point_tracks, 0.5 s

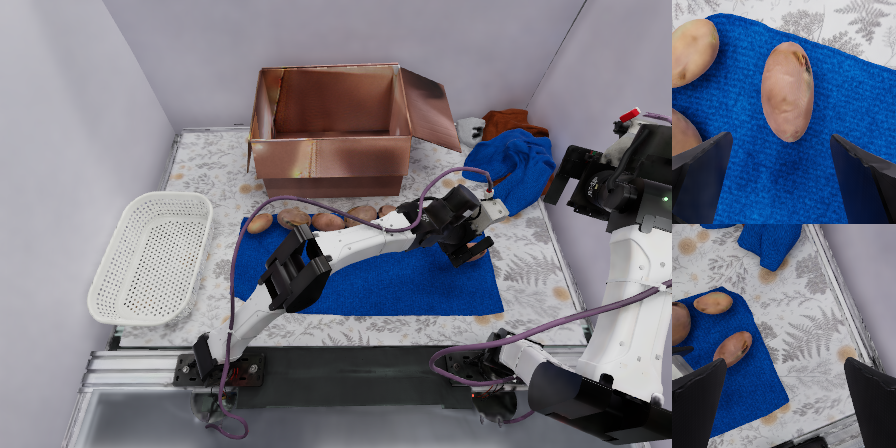R 445 -46 649, 30 -25 92, 92 32 -21, 84. L 302 47 851, 72 12 68, 33 81 -49, 73. Camera 852, -2 -51 -86
0: (602.9, 213.2, 0.539)
1: (547.2, 190.5, 0.660)
2: (607.2, 207.8, 0.639)
10: (434.5, 238.5, 0.769)
11: (470.7, 259.7, 0.828)
12: (451.3, 227.6, 0.874)

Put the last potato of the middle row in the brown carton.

0: (603.0, 213.3, 0.539)
1: (547.1, 190.4, 0.660)
2: (607.2, 207.8, 0.639)
10: (438.7, 239.6, 0.767)
11: (476.4, 260.5, 0.822)
12: (457.3, 228.3, 0.869)
